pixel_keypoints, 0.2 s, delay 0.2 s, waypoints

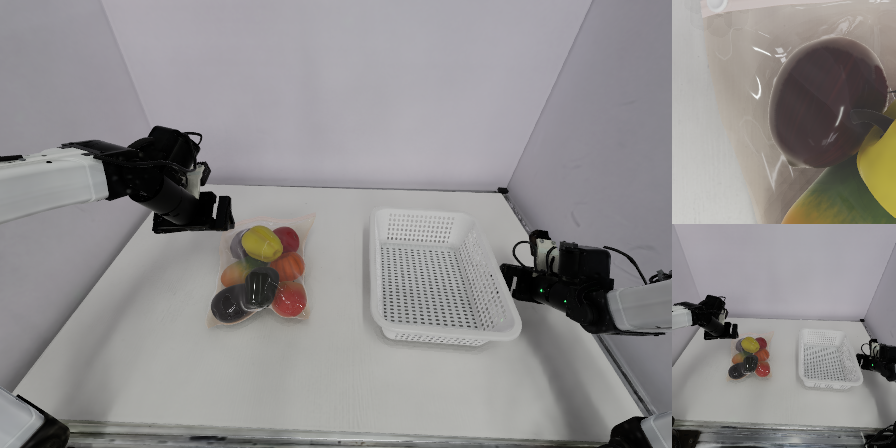R 408 121 702, -3 -6 100, -99 -14 -4, 95. L -264 1 635, 8 31 95, 100 -4 -8, 95. Camera 591, 1 -76 -66

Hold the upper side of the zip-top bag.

L370461507419516491362520471
